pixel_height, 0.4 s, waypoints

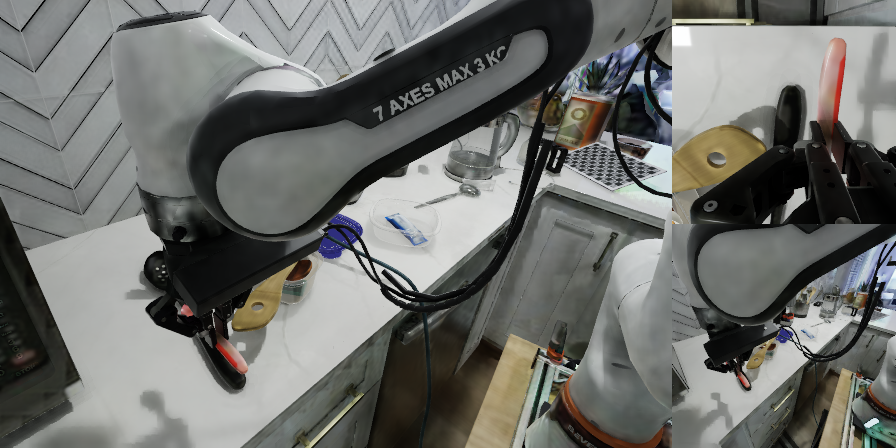R -123 368 321, 2 100 2, -69 3 -72, 13. Camera 496, 4 52 85, 100 -7 0

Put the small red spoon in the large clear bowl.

R300271122498510502487
